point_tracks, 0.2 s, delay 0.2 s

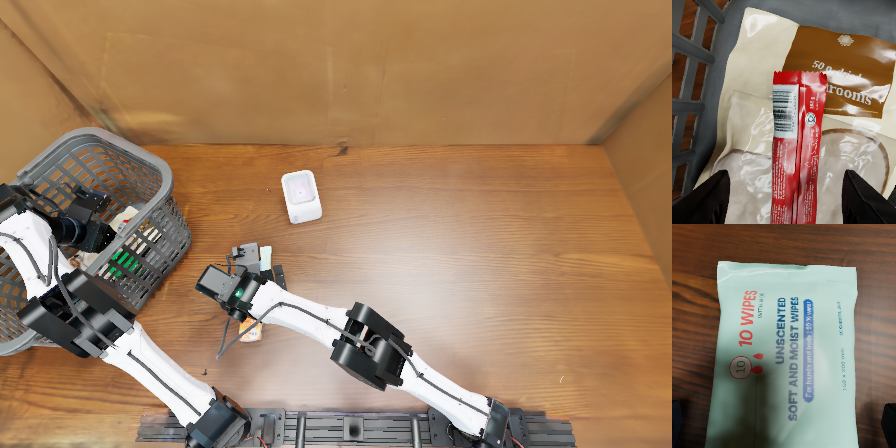R -200 134 877, -9 -11 99, 99 -15 7, 100. L -559 25 842, 7 7 100, 95 30 -9, 53. Camera 858, -1 -47 -88
0: (248.8, 291.7, 0.759)
1: (232.4, 281.3, 0.873)
2: (280.2, 273.5, 0.882)
10: (61.6, 232.0, 0.722)
11: (117.7, 238.8, 0.838)
12: (90.7, 229.6, 0.845)

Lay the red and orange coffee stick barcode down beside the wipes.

0: (246.3, 288.1, 0.733)
1: (230.2, 278.2, 0.848)
2: (279.5, 270.0, 0.856)
10: (71.0, 240.3, 0.745)
11: (123.7, 246.4, 0.861)
12: (97.5, 237.4, 0.867)
